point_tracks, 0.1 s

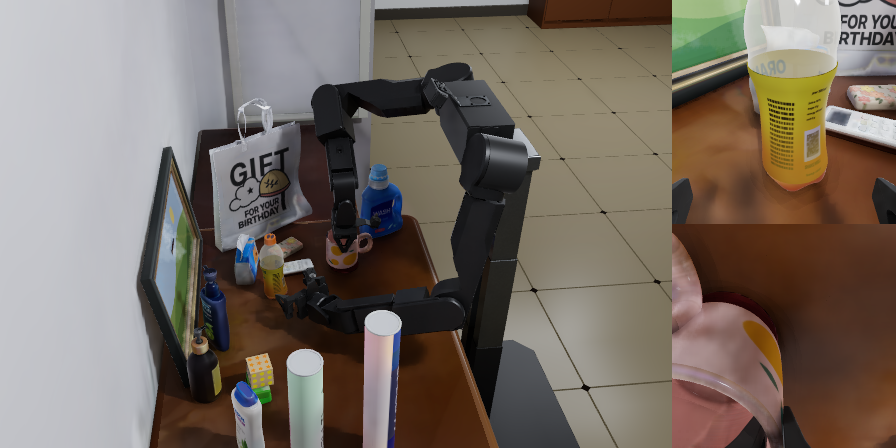R 24 72 2047, 0 82 57, 9 57 -82, 8. L -121 182 1913, -68 -29 68, 73 -38 56, 97. Camera 1312, 0 -83 -56
0: (344.3, 214.6, 1.978)
1: (343.5, 245.4, 2.058)
2: (344.5, 251.1, 2.035)
10: (321.0, 306.0, 1.831)
11: (308.3, 280.8, 1.946)
12: (275.9, 299.3, 1.880)

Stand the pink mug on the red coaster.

0: (344.1, 215.9, 1.981)
1: (343.6, 247.3, 2.058)
2: (344.2, 251.3, 2.041)
10: (318.9, 303.4, 1.840)
11: (306.5, 278.4, 1.954)
12: (273.9, 296.9, 1.888)
